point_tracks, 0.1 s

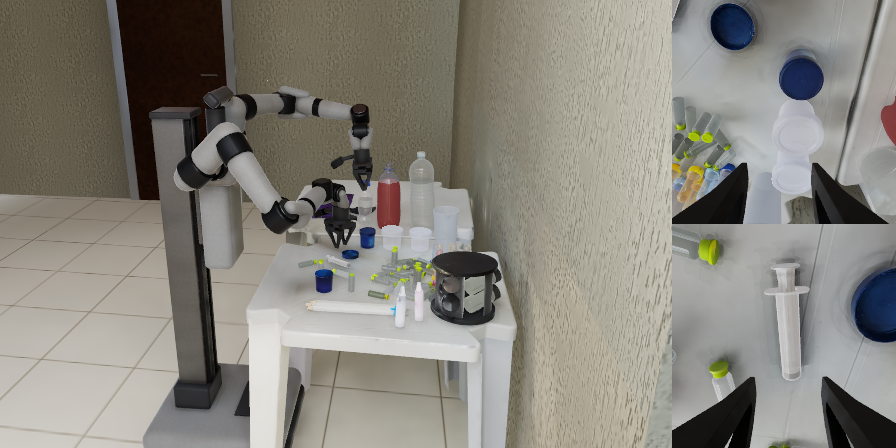R 16 65 2011, 0 94 34, 68 -25 69, 39. L 99 -134 2092, 9 94 33, 9 -34 94, 37. Camera 832, 0 -94 -34
0: (340.6, 209.6, 1.970)
1: (334.8, 245.6, 1.991)
2: (346.4, 240.9, 2.031)
10: (361.7, 152.5, 2.052)
11: (364.6, 183.7, 2.118)
12: (363.8, 188.2, 2.065)

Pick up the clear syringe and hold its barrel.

0: (341.0, 212.2, 1.975)
1: (335.3, 248.1, 1.996)
2: (346.4, 243.5, 2.035)
10: (361.8, 152.5, 2.052)
11: (364.7, 183.7, 2.118)
12: (363.9, 188.1, 2.066)
